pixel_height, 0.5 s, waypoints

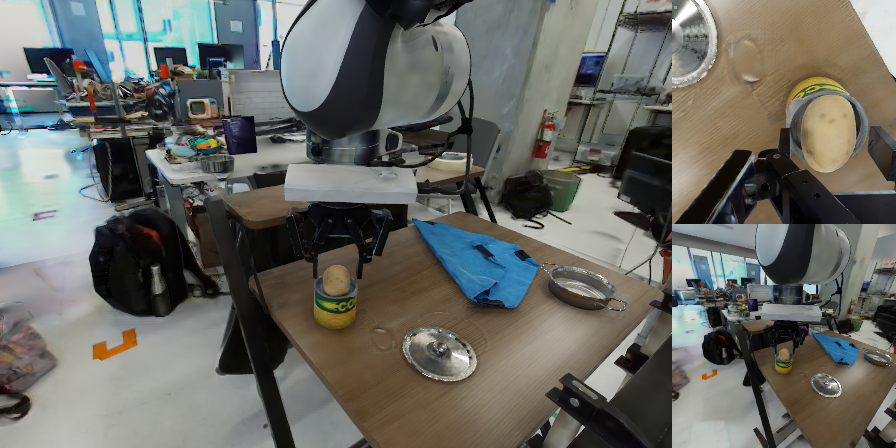R 11 273 425, 0 100 0, -100 0 -1, 55. Camera 355, 1 42 91, 100 -3 0

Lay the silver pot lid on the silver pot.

R377259119501499500530
